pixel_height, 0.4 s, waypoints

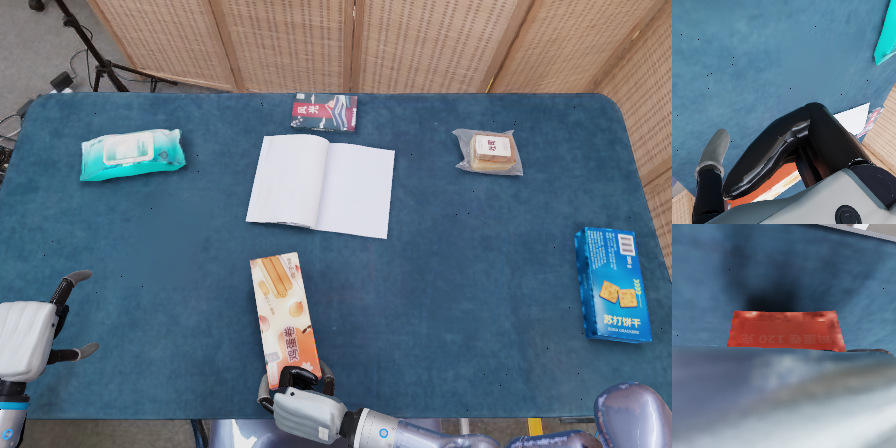R -62 769 38, -18 86 47, -97 -8 -22, 81, tips -32 77 132, -45 145 146, -40 75 88, -58 70 83, -71 71 70. L -389 687 126, 43 78 45, -1 -50 87, 105, tips 6 67 140, 16 161 144, 25 77 92, 37 78 76, 51 81 63. Camera 833, 1 93 38, 100 -1 0

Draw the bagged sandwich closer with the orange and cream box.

R318324127496521523455t500499500i500499500
